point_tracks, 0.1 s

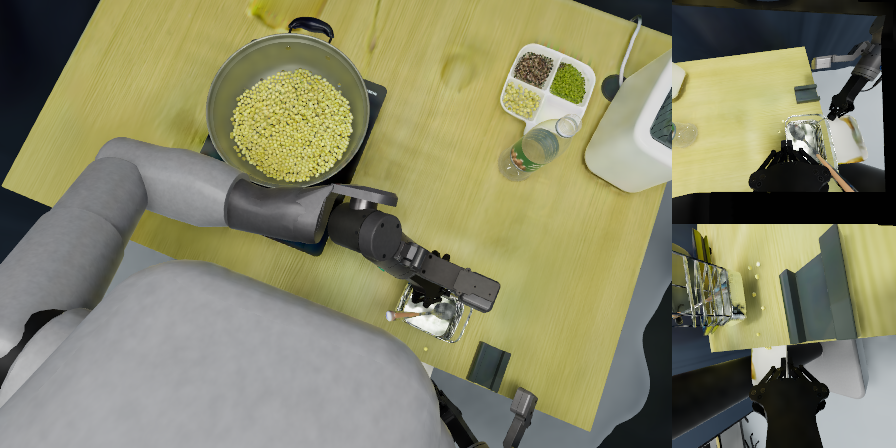R 173 298 874, -39 -56 73, 57 48 67, 3. L 180 108 762, 58 40 71, -44 89 -14, 2. Camera 887, 0 -15 -99
0: (466.7, 440.6, 0.786)
1: (425.8, 381.6, 0.866)
2: (431.2, 384.8, 0.882)
10: (412.7, 265.3, 0.676)
11: (443.7, 296.2, 0.760)
12: (449.2, 283.9, 0.763)

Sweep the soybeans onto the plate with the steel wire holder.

0: (472.5, 443.5, 0.785)
1: (431.4, 384.6, 0.867)
2: (436.0, 387.3, 0.881)
10: (430.4, 250.0, 0.677)
11: (459.9, 281.8, 0.761)
12: (464.8, 270.7, 0.764)
